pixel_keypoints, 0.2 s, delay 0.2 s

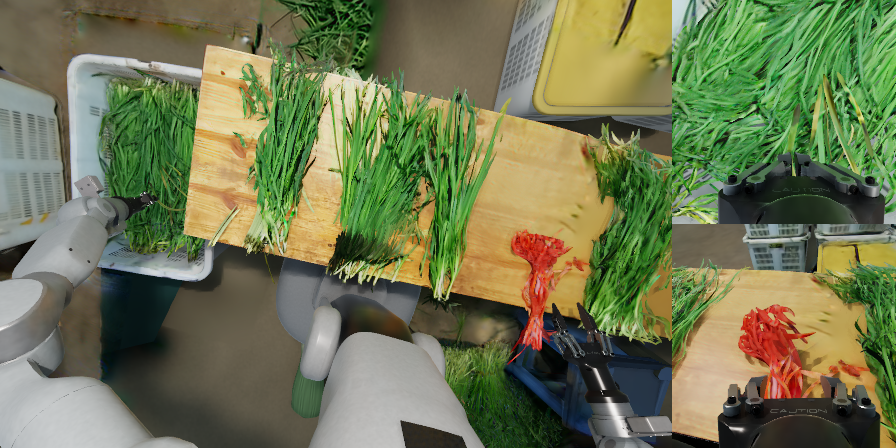R 536 192 677, -3 -86 50, 100 0 7, 61. L -582 -81 944, -6 -23 97, 88 -46 -6, 6. Camera 723, -1 18 -98

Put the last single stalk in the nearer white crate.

R752714511712630513741629513 L302472516325461514321464513
